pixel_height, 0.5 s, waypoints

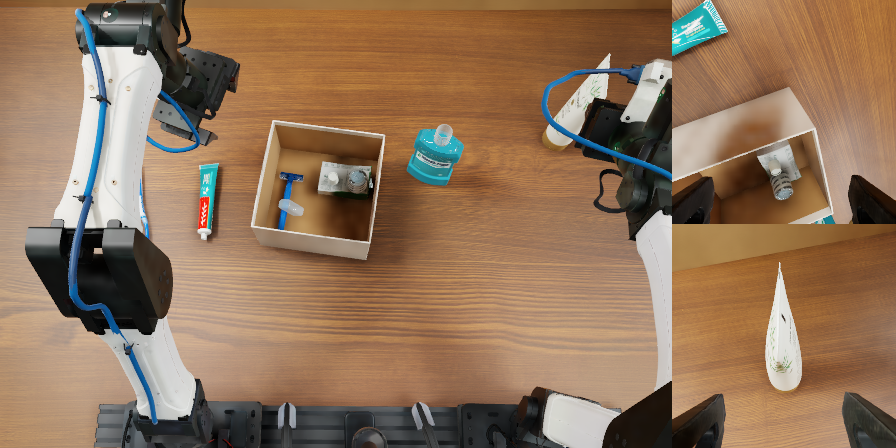R 381 697 378, 17 64 75, 97 0 -22, 58. L -167 722 399, 22 96 17, 37 -25 89, 69. Camera 927, 0 95 30, 100 0 0

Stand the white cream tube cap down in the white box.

R597093179500500500499 L219111205500500500501
